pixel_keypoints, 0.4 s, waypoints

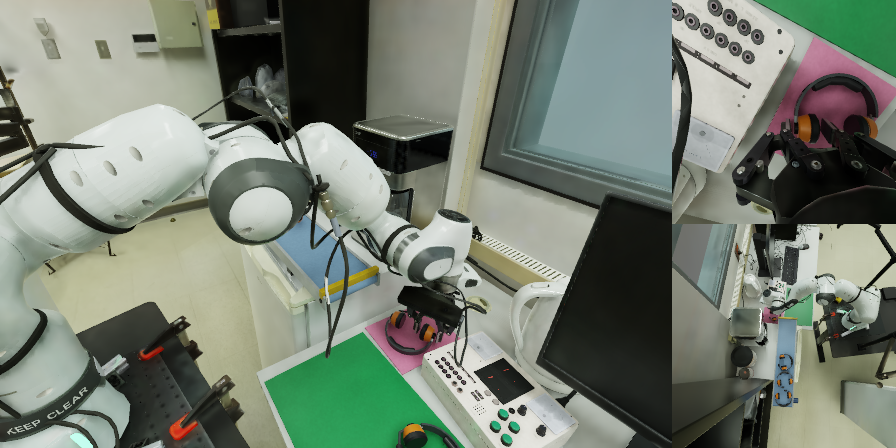R 236 280 845, -1 87 49, -82 -29 49, 50. Camera 697, -1 -87 -50

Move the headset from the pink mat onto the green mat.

R600610502599666515587658491
